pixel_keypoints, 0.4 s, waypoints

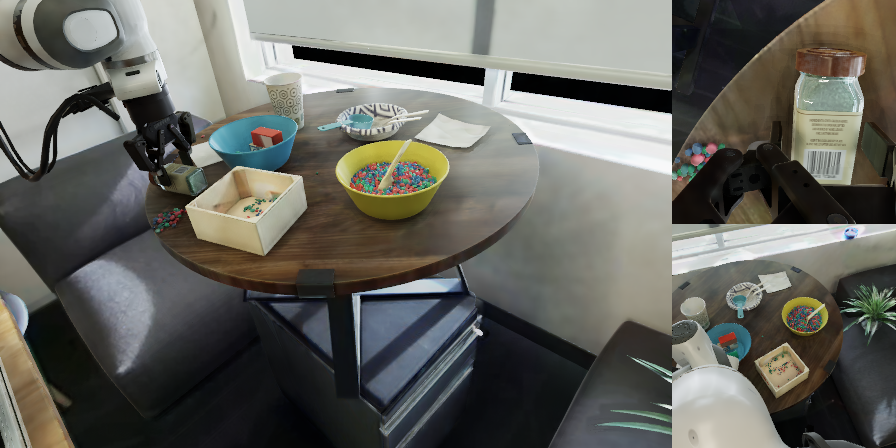R -302 -96 760, 11 80 59, 39 -58 71, 61. Camera 379, -10 -80 -60

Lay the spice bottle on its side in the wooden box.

R321345514330449516357420509
